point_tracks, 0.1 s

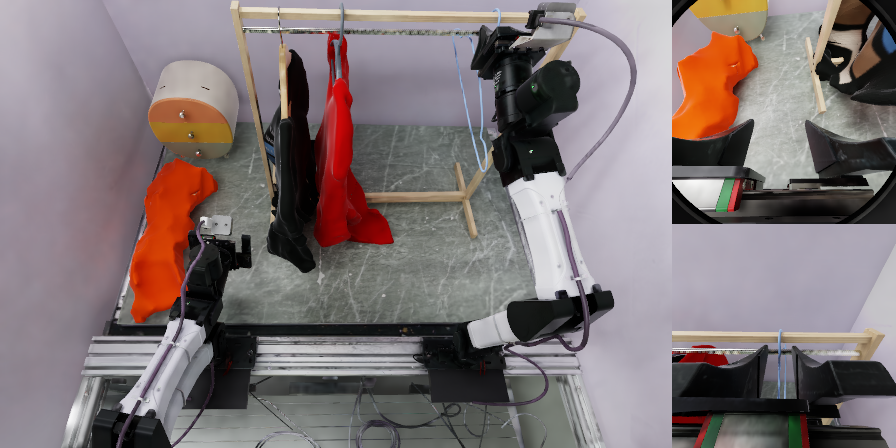R 281 -338 642, -2 -99 15, 100 -1 3, 40. L -277 45 940, -3 -66 75, 99 8 11, 88. Camera 949, 4 -50 -86
0: (502.9, 94.9, 0.624)
1: (479.9, 30.6, 0.641)
2: (513.9, 30.8, 0.643)
10: (217.5, 277.9, 0.850)
11: (248.9, 243.2, 0.946)
12: (205.9, 240.2, 0.934)

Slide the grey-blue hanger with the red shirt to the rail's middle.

0: (507.8, 104.7, 0.614)
1: (478.5, 39.1, 0.631)
2: (523.9, 39.6, 0.635)
10: (217.5, 277.9, 0.850)
11: (248.9, 243.2, 0.946)
12: (205.8, 240.2, 0.934)
